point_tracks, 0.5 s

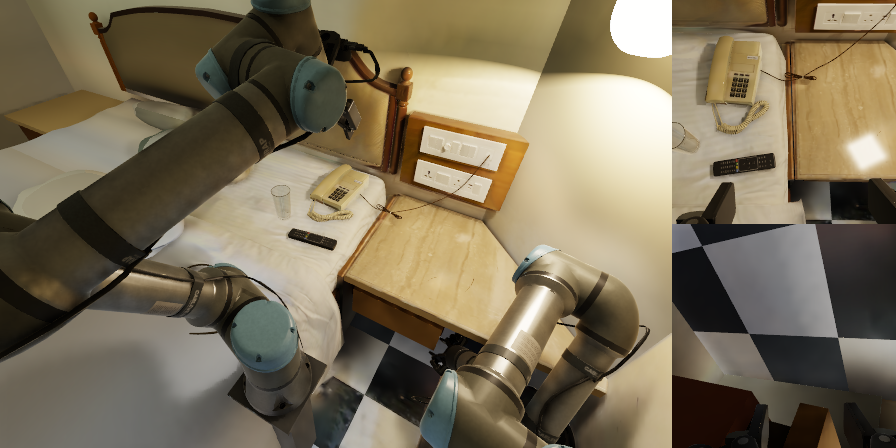R 341 414 1092, -19 10 98, -67 71 -20, 53. L -10 -202 713, 24 35 91, 88 31 -35, 88. Camera 1044, 0 -74 -68
0: (457.4, 358.2, 0.974)
1: (444.3, 338.9, 1.099)
2: (431.0, 356.1, 1.084)
10: (315.3, 92.5, 0.604)
11: (353.8, 137.0, 0.694)
12: (310.6, 126.5, 0.732)

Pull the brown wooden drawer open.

0: (453.9, 359.8, 0.969)
1: (438.8, 341.9, 1.094)
2: (426.1, 359.7, 1.074)
